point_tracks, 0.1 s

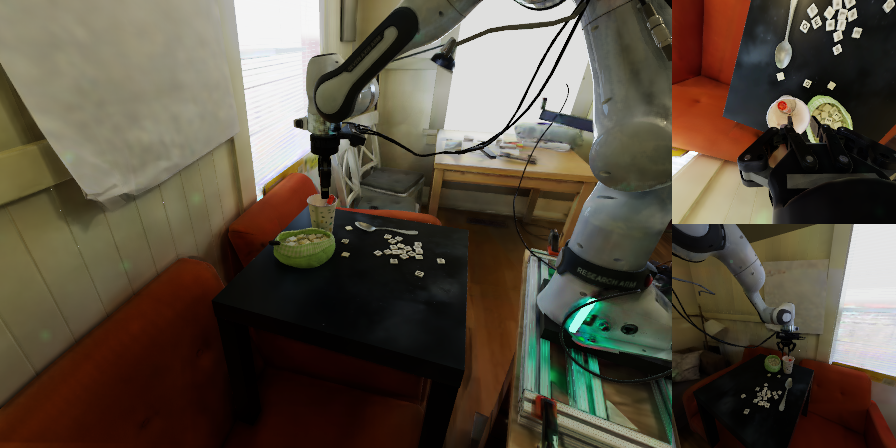R -31 -91 954, 0 88 48, 8 48 -88, 37. Camera 518, 0 -88 -47
0: (324.4, 150.2, 0.897)
1: (324.4, 188.0, 0.979)
2: (325.4, 195.9, 0.930)

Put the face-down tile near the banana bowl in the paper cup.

0: (333.6, 153.6, 0.857)
1: (334.2, 192.8, 0.939)
2: (333.2, 201.2, 0.889)
